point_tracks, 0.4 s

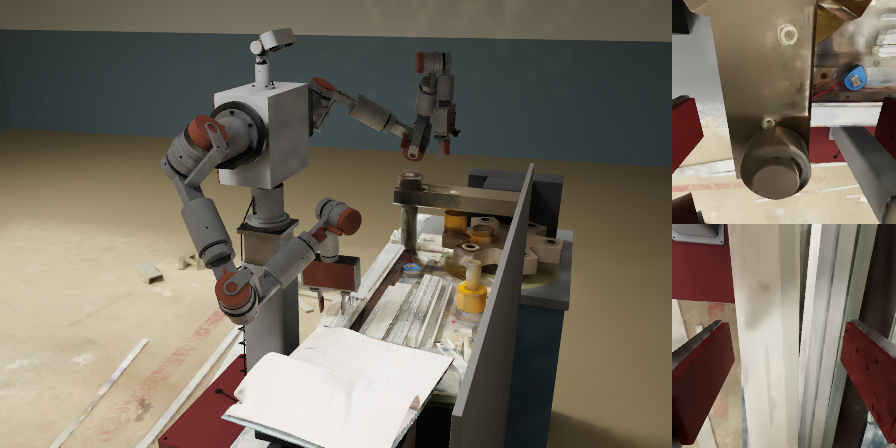R -9 227 1776, 4 88 47, 96 9 -25, 53. L 358 -235 2191, 2 95 31, -34 30 -89, 84. Camera 902, 0 -94 -34
0: (330.4, 270.6, 1.719)
1: (319.6, 306.6, 1.785)
2: (345.6, 309.7, 1.767)
10: (444.7, 117.4, 2.153)
11: (440.4, 156.7, 2.145)
12: (446.4, 150.3, 2.237)

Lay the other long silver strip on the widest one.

0: (319.1, 281.9, 1.651)
1: (307.6, 320.7, 1.710)
2: (334.5, 324.1, 1.691)
10: (444.6, 117.4, 2.153)
11: (440.3, 156.6, 2.145)
12: (446.4, 150.2, 2.237)
